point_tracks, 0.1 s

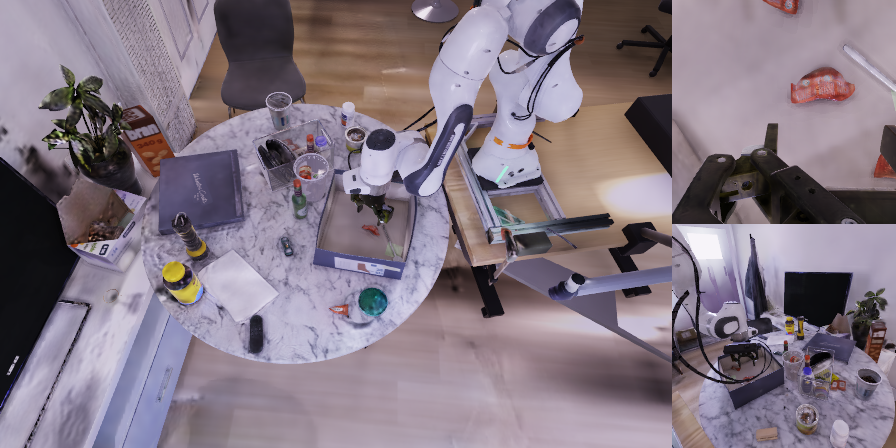R 107 -23 1244, 0 52 85, 77 54 -33, 74. Camera 1136, 0 -53 -85
0: (373.0, 194.1, 1.141)
1: (358.0, 208.7, 1.259)
2: (382.0, 224.7, 1.228)

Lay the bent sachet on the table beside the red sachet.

0: (373.3, 196.9, 1.153)
1: (358.3, 211.1, 1.271)
2: (382.1, 227.0, 1.240)
